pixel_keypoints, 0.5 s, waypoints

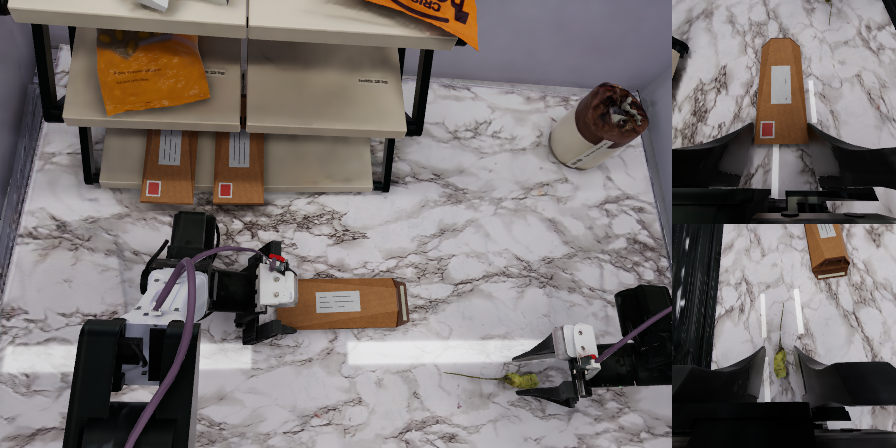R 279 224 824, -93 14 35, 1 -91 41, 43. L -70 122 851, 86 14 48, 4 94 -35, 80. Camera 858, 15 -35 -92

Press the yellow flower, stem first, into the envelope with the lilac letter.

R790731481701764484698693483 L381608500456659503455577497
